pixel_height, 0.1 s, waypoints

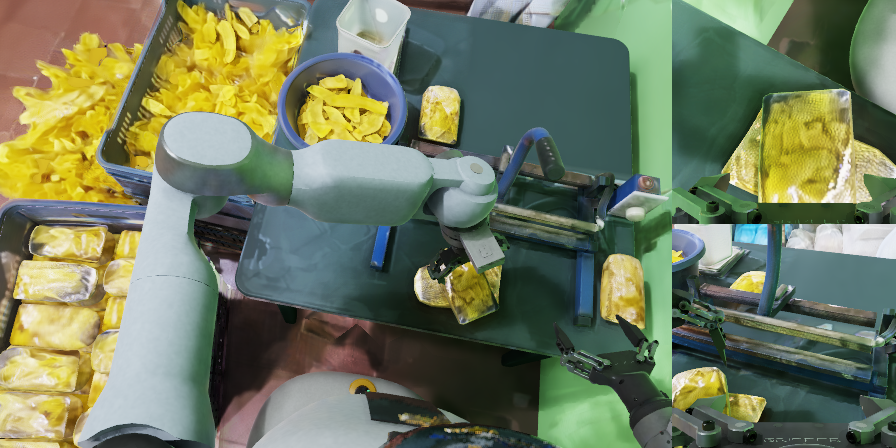R 405 812 119, -12 58 80, 99 3 12, 103. L 254 921 223, 26 95 -16, -91 20 -35, 103. Camera 1027, 0 94 33, 100 0 0

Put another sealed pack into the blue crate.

L464282060500496501501
